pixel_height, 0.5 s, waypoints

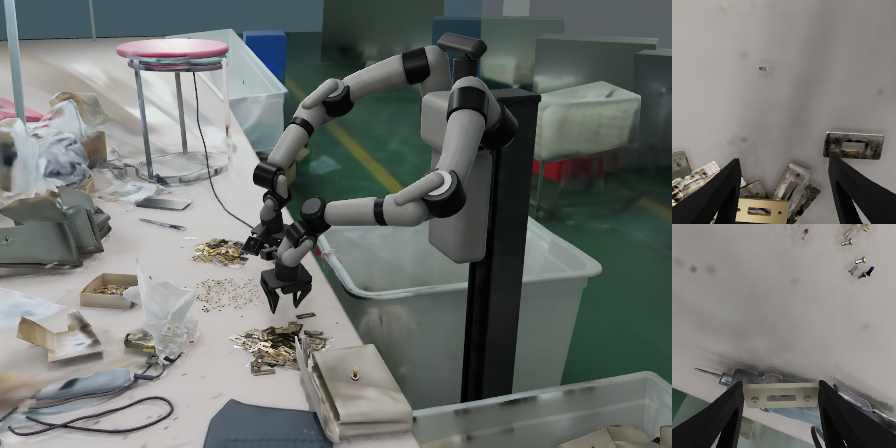R -153 774 1858, 10 98 19, -86 -1 51, 46. L -120 787 1601, -10 97 22, 88 -2 48, 55. Camera 828, 0 34 94, 100 0 0

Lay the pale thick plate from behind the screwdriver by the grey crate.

R293266050501454500496 L248313043496481499499
